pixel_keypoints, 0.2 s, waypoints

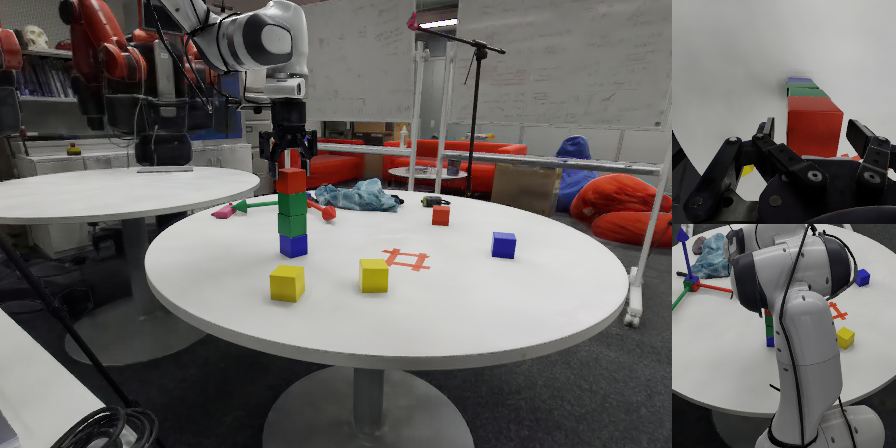R -103 -107 851, -1 96 28, 76 -18 63, 79. Camera 324, 1 -96 -28

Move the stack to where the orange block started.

R456348491436434490476427498
